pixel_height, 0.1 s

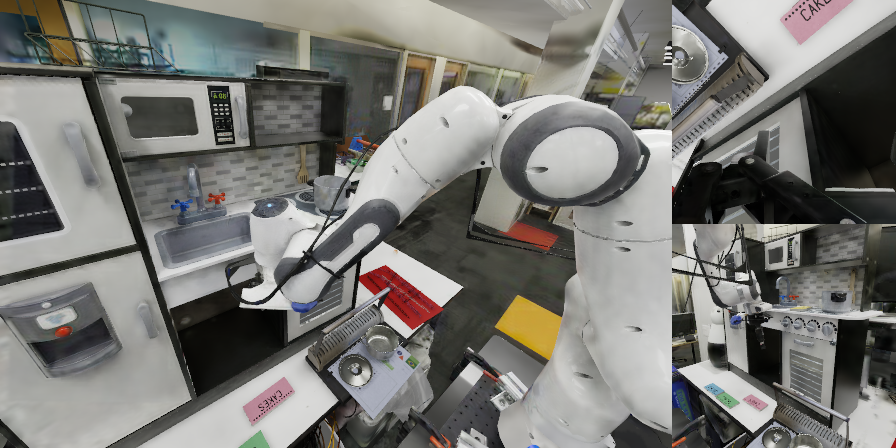R -116 559 527, -2 98 20, -100 -2 -1, 87. Camera 907, 3 48 88, 100 -6 0

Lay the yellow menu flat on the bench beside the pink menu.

R295285427505471500501
